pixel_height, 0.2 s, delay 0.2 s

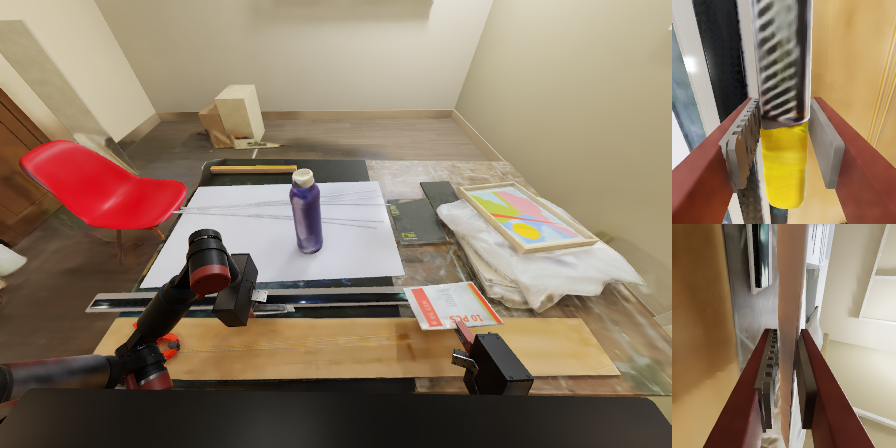R 293 557 184, -2 40 92, -4 -92 40, 10. L -225 603 254, 0 100 2, 3 2 -100, 27. Base. Head 0 47. Camera 659, 0 73 68, 100 0 0

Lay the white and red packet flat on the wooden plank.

R464340101500505500496 L254316055499501500496 B500500500 E500499
